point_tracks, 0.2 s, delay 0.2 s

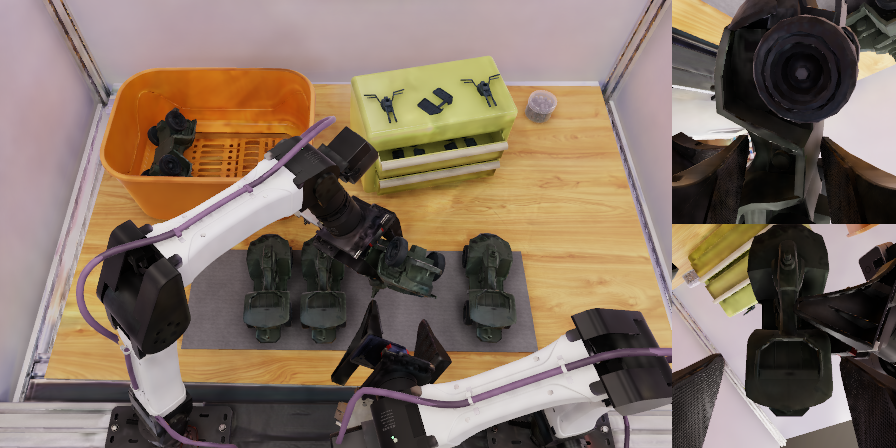R 88 141 811, -10 -55 83, -86 -38 -35, 83. L 81 60 867, 47 55 69, 61 -77 19, 51. Camera 969, -1 -51 -86
0: (415.0, 387.6, 0.711)
1: (425.5, 333.2, 0.829)
2: (366.8, 310.5, 0.792)
10: (353.6, 219.7, 0.784)
11: (402.1, 244.6, 0.874)
12: (374.7, 280.9, 0.861)

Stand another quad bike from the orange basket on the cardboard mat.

0: (412.5, 383.8, 0.707)
1: (425.7, 325.0, 0.821)
2: (363.6, 305.2, 0.785)
10: (354.3, 219.3, 0.786)
11: (394.3, 254.9, 0.872)
12: (382.4, 270.6, 0.866)
